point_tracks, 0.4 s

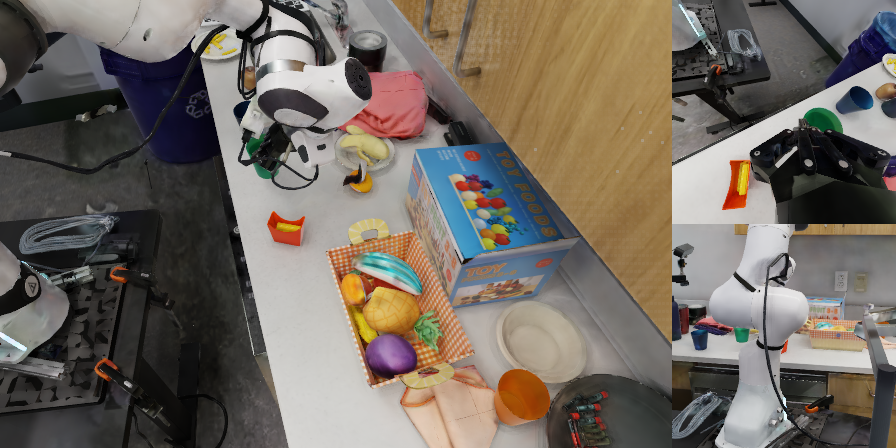R -167 -145 968, -60 24 77, 24 -86 45, 3. Camera 800, 0 -62 -78
0: (286.6, 134.5, 0.876)
1: (256.3, 160.6, 0.963)
2: (259.7, 152.3, 0.973)

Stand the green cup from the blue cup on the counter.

0: (291.4, 145.1, 0.882)
1: (260.8, 170.6, 0.968)
2: (263.6, 163.1, 0.977)
